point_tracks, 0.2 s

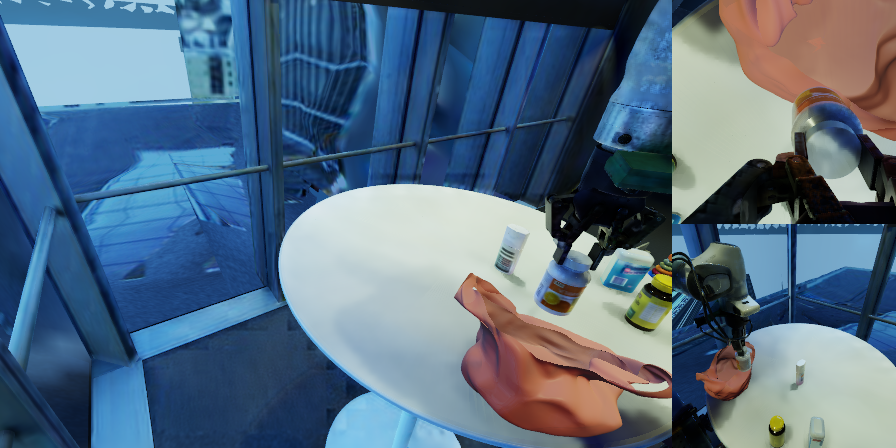R 358 51 485, -7 87 49, -97 -17 16, 40. Camera 459, 6 -87 -50
0: (615.6, 183.1, 0.426)
1: (598.4, 261.8, 0.480)
2: (554.6, 254.5, 0.490)

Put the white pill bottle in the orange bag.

0: (637.2, 182.0, 0.387)
1: (600.5, 265.0, 0.445)
2: (583.8, 261.8, 0.449)
